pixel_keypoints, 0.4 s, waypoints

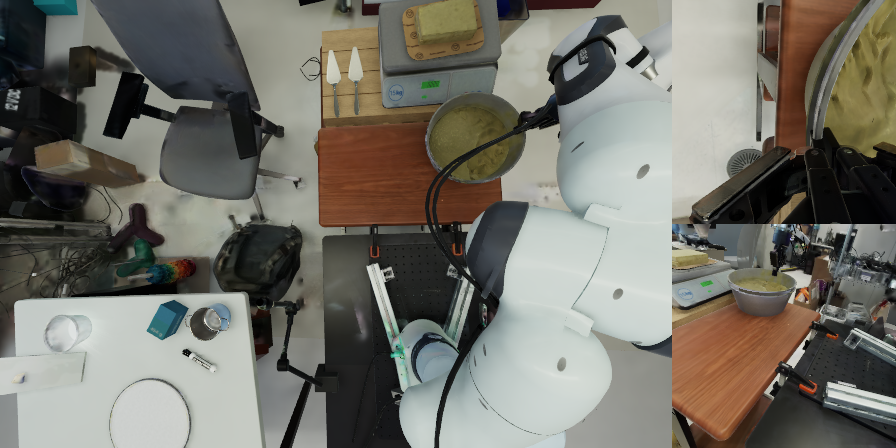R 521 -268 711, -13 8 99, -99 10 -13, 5. Camera 844, -8 -8 -99

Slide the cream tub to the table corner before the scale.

R726329516687364513682365515
